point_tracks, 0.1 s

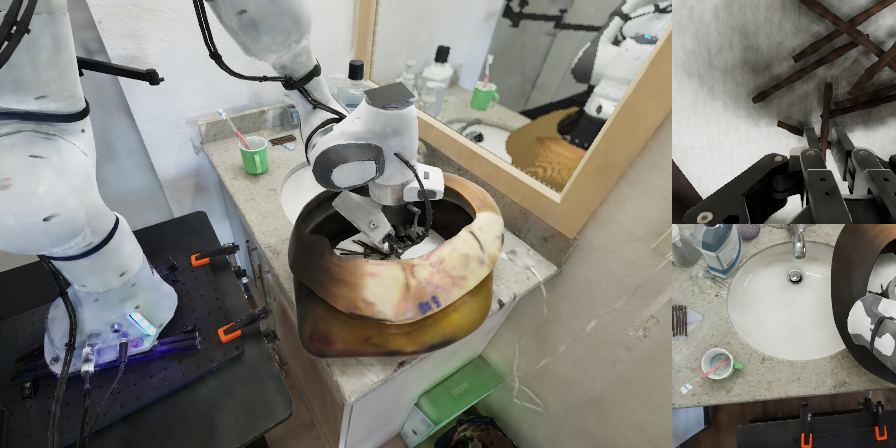R 131 55 731, 16 69 70, -56 -52 64, 16. Camera 565, 3 -72 -69
0: (394.0, 209.3, 0.647)
1: (401.6, 253.7, 0.719)
2: (390.5, 244.4, 0.743)

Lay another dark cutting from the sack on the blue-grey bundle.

0: (392.9, 209.2, 0.647)
1: (398.2, 251.8, 0.724)
2: (391.9, 246.6, 0.737)
